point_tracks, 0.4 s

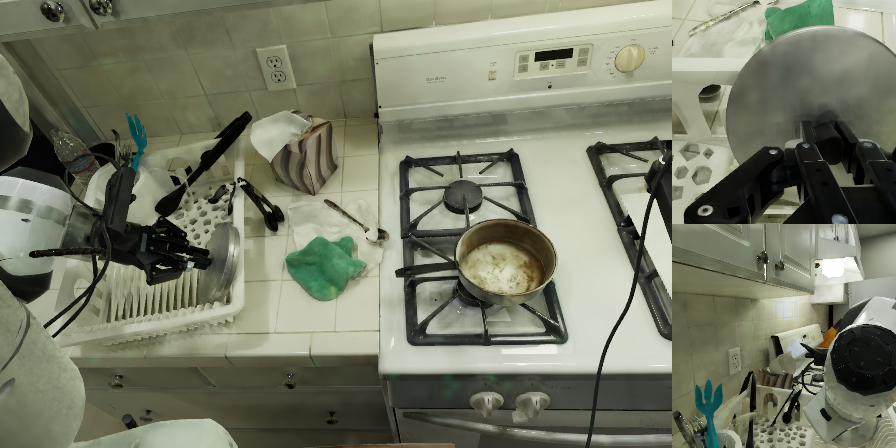R -241 63 848, 84 24 48, 14 76 -63, 22. Camera 772, -15 -61 -78
0: (130.8, 244.0, 0.790)
1: (201.7, 249.6, 0.861)
2: (200.8, 268.6, 0.834)

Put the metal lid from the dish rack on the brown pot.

0: (102.7, 213.6, 0.726)
1: (178.4, 232.6, 0.797)
2: (177.2, 242.1, 0.784)
